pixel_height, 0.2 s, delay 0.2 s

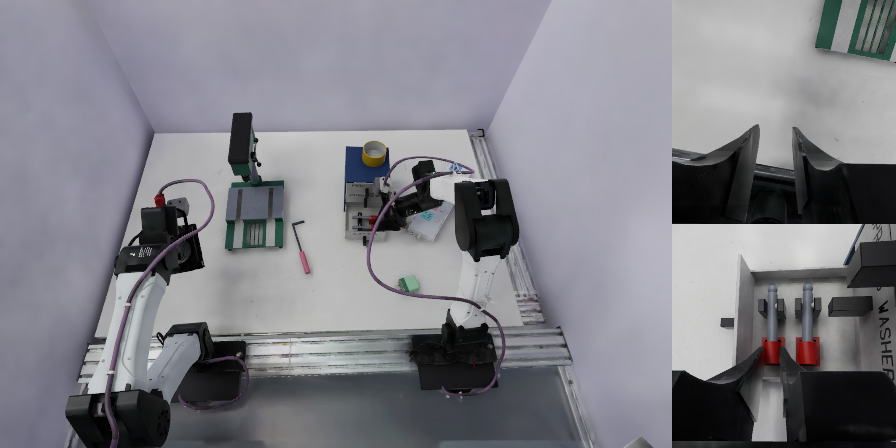R 124 911 534, -86 51 -5, 1 12 99, 16. L -339 803 371, -12 83 55, 98 1 21, 33. Camera 954, 1 86 51, 100 -1 0

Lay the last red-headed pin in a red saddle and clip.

R376225044500500500512 L191260152500500500501
